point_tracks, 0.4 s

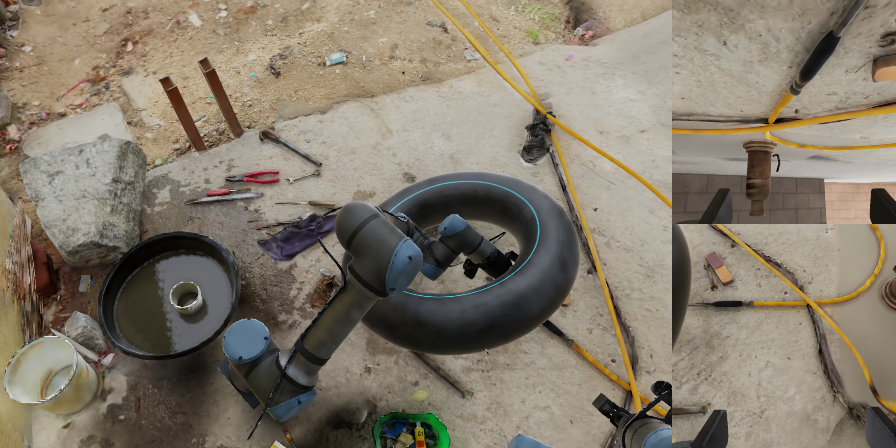R 541 369 915, 36 20 91, 70 59 -41, 88. L 562 197 1474, 76 63 16, 49 -72 49, 88. Camera 1523, 0 -56 -83
0: (644.0, 437.6, 0.806)
1: (604.0, 403.7, 0.937)
2: (659.0, 447.9, 0.893)
10: (497.5, 265.9, 1.454)
11: (531.7, 276.7, 1.500)
12: (520.7, 305.4, 1.448)

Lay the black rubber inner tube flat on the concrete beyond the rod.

10: (498.2, 273.5, 1.455)
11: (531.5, 285.7, 1.502)
12: (519.1, 314.0, 1.451)
